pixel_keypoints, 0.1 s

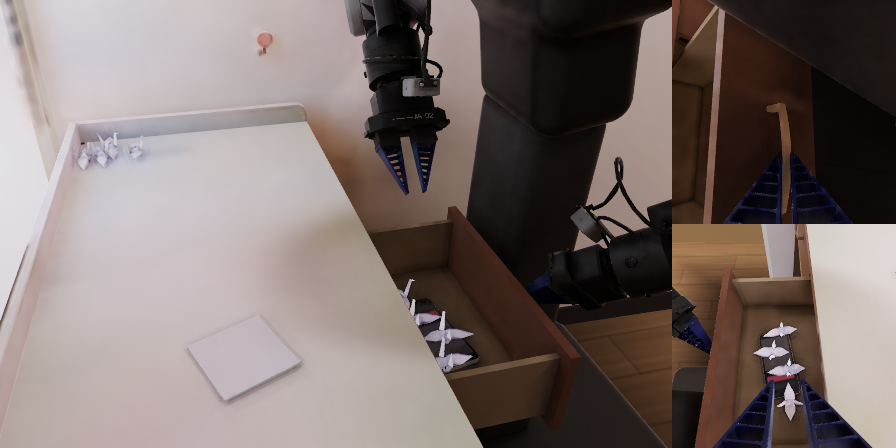R 116 -55 868, 18 96 -21, -97 13 -21, 26. L 289 114 919, -68 29 68, 72 46 52, 9. Camera 516, 0 -85 -53

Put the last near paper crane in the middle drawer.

R562332500594442500562447499 L736588492666618490659610495
